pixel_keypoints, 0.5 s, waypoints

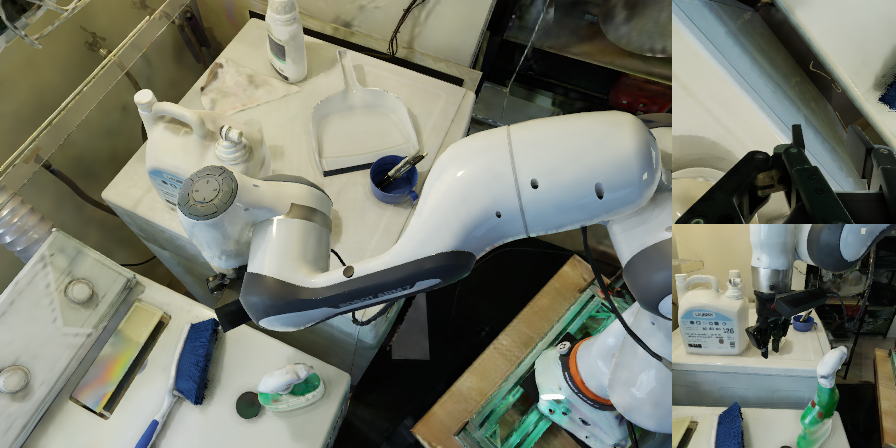R -144 113 775, -1 43 90, -91 37 -19, 38. Camera 969, 0 -46 -89

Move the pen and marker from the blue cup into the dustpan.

R464463549482491547467532533
